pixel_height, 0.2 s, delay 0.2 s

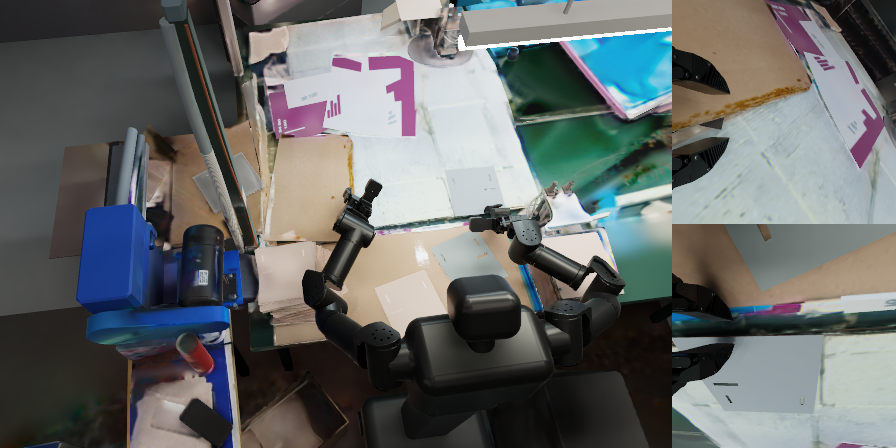R 561 1693 959, -5 81 59, -8 -59 80, 27. L 74 1667 1033, -2 62 79, 87 40 -29, 51. Camera 1715, 0 88 48, 100 0 0

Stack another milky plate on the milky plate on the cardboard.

R489215022500500500501 L356195048500500500499
